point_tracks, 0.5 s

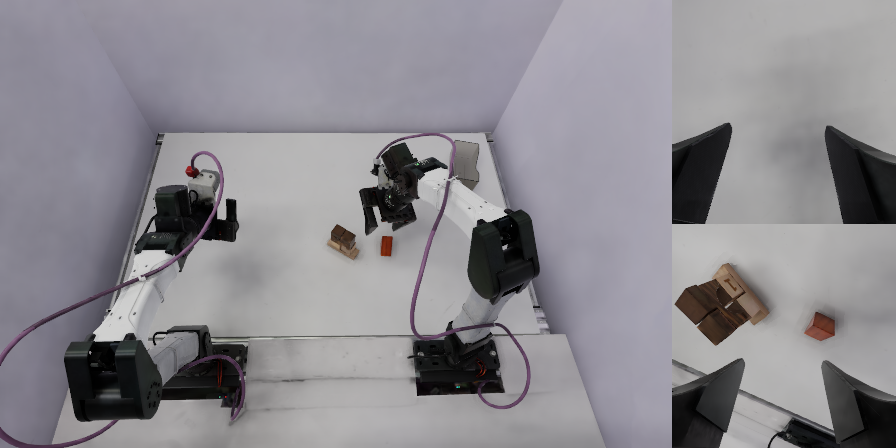R 118 8 963, -32 33 89, 91 -13 38, 78. L -294 -7 913, 17 -34 93, 98 16 -12, 91. Camera 940, 3 -52 -86
0: (402.8, 210.5, 0.857)
1: (364.4, 229.5, 0.945)
2: (396.5, 224.6, 0.982)
10: (193.1, 239.3, 0.802)
11: (239.6, 224.7, 0.906)
12: (197.9, 217.6, 0.920)

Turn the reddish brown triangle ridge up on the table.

0: (403.4, 203.0, 0.890)
1: (374.6, 235.6, 0.969)
2: (410.0, 235.8, 0.983)
10: (193.1, 239.3, 0.802)
11: (239.5, 224.7, 0.906)
12: (197.9, 217.6, 0.920)
